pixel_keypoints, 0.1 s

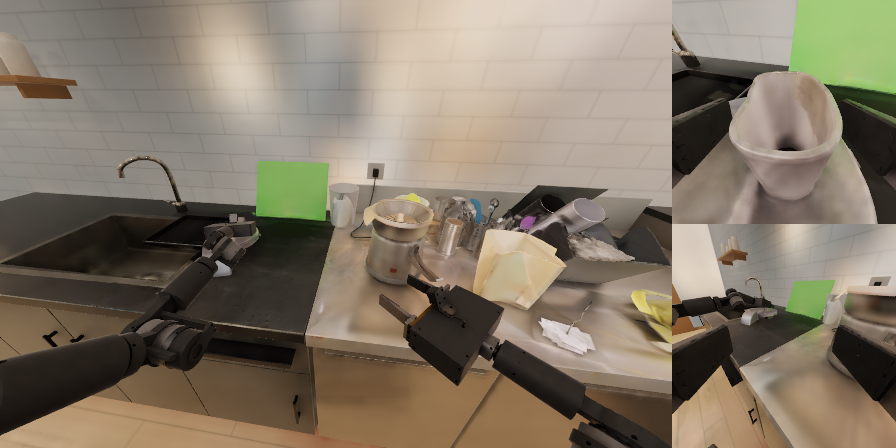R 134 142 459, -62 -30 72, 78 -30 55, 86. L -405 4 922, -17 -15 98, 98 -8 16, 86. Base. Head 11 28. Camera 544, 1 -88 -48

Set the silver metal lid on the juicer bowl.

R622655500 L397509500416500499394503501 B500500500
